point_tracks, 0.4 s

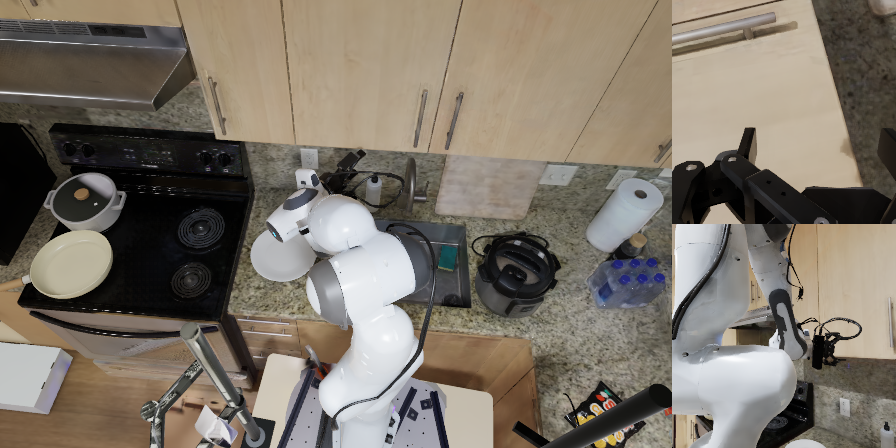R 69 -181 1365, 66 -59 46, -19 47 86, 88. Camera 1637, 0 -58 -82
0: (332.2, 184.3, 1.309)
1: (364.5, 150.3, 1.318)
2: (355.7, 172.1, 1.411)

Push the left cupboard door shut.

0: (331.8, 187.2, 1.300)
1: (365.0, 153.7, 1.308)
2: (356.2, 175.7, 1.402)
